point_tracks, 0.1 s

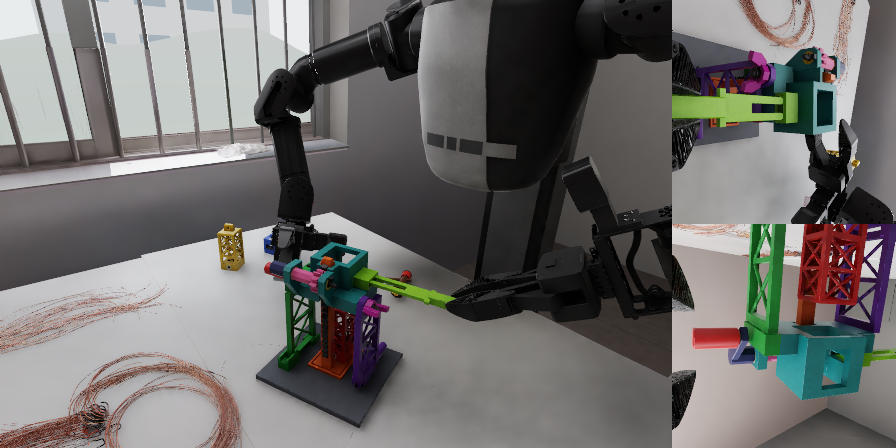R -100 66 714, 1 17 -99, 14 -98 -16, 44. L 164 106 535, -75 28 60, 51 -32 80, 18. Camera 479, 1 -93 -38
0: (288.2, 245.6, 0.832)
1: (278.8, 277.1, 0.719)
2: (282.8, 243.0, 0.709)
10: (551.6, 285.8, 0.464)
11: (460.2, 295.6, 0.550)
12: (452.7, 308.9, 0.520)

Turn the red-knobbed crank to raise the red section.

0: (288.2, 245.6, 0.832)
1: (278.8, 277.1, 0.719)
2: (282.8, 243.1, 0.709)
10: (546.0, 285.0, 0.466)
11: (454.2, 297.2, 0.547)
12: (449.6, 305.0, 0.529)
